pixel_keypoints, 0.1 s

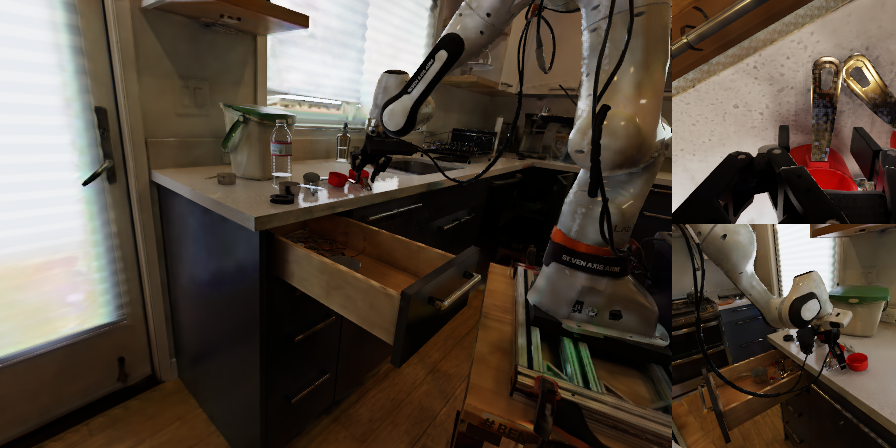R 98 -151 1094, -17 77 62, -96 2 -28, 46. Camera 231, 7 -94 -32

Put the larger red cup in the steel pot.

R538385500537433499521433501
